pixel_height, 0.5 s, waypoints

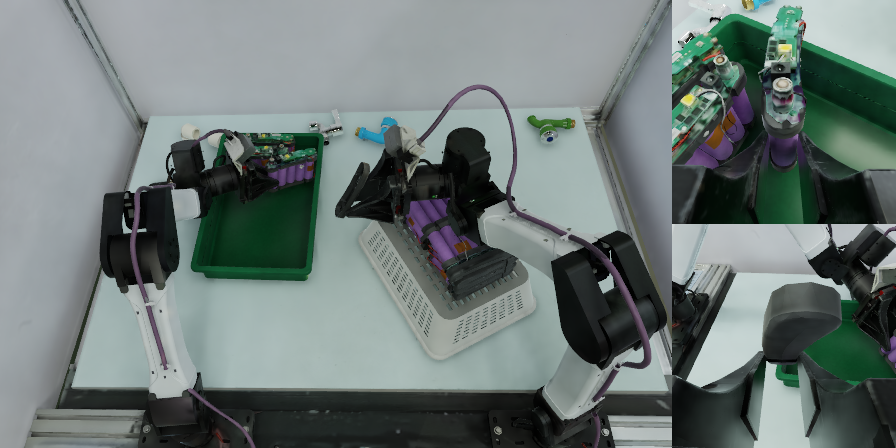R -11 703 492, -100 1 -7, -7 1 100, 25. L -194 893 701, 85 23 47, 48 2 -88, 21. Camera 963, -5 84 54, 100 6 0

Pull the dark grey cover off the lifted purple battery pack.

R353203260500500500475 L270185045495495501515
